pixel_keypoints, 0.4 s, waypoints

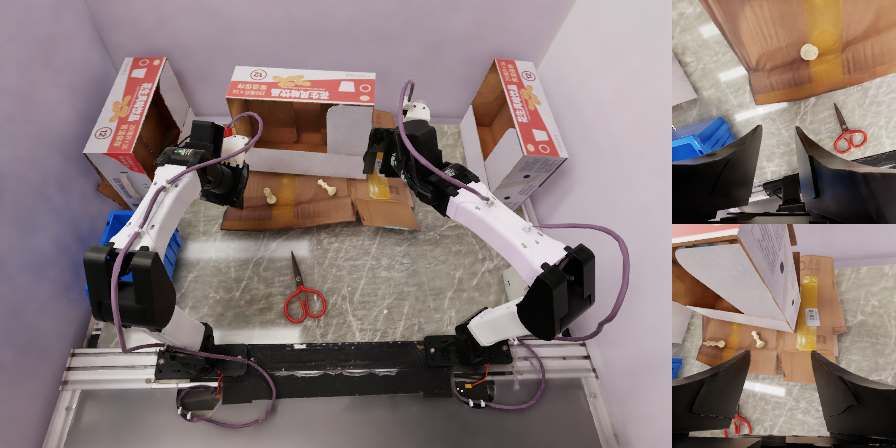R 109 -155 888, -23 -52 82, 96 0 27, 83. L -247 -56 923, 11 8 99, 96 23 -13, 45. Camera 943, 4 -50 -86

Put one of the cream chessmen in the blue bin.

R567432500 L396437531426448528404439526
